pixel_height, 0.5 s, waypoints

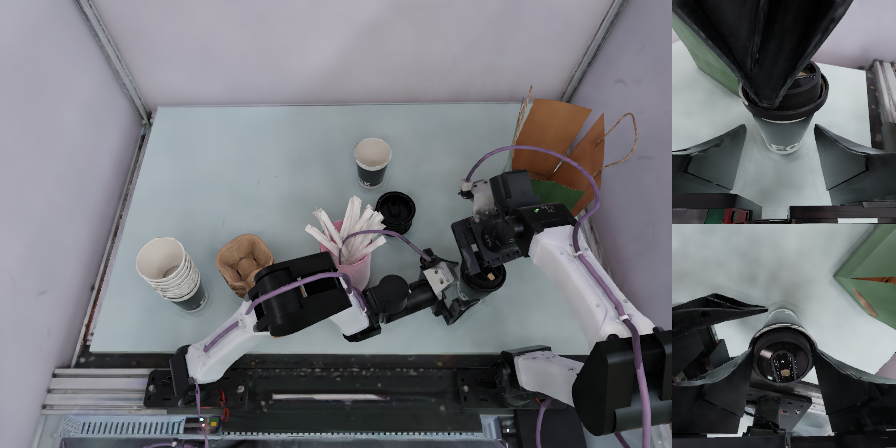R 271 830 399, -13 92 36, 94 0 35, 71. L 245 891 376, 93 -3 36, 36 0 -93, 83. Camera 957, -2 86 50, 100 3 0

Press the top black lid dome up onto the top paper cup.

R484266120509499505497 L459283076501501497501
